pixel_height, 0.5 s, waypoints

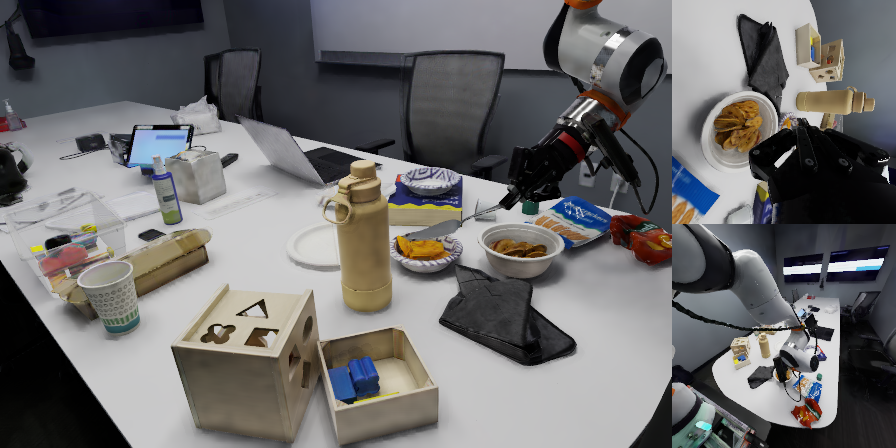R 281 340 750, -75 60 -27, -61 -79 -3, 4. Camera 491, -4 43 90, 100 9 0

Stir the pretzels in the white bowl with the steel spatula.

R507224104505496506496
